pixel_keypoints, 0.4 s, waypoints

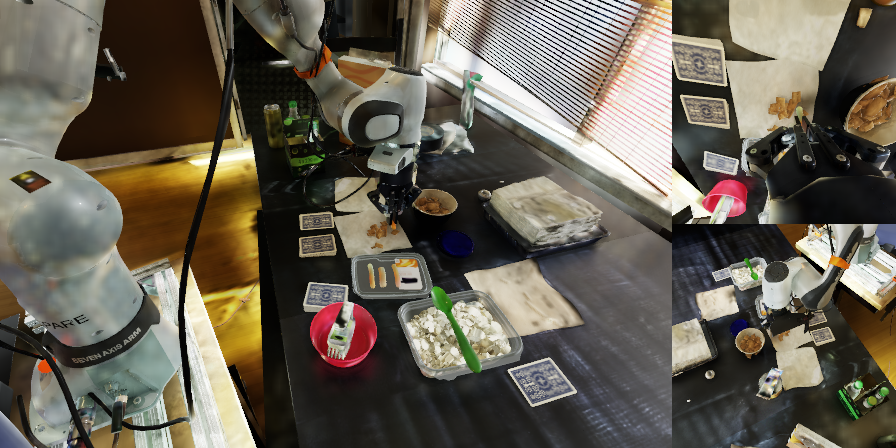R 139 -14 818, 2 79 61, 97 -16 18, 9. Camera 572, -2 -76 -65

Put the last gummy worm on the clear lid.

R579482348563547371580546365
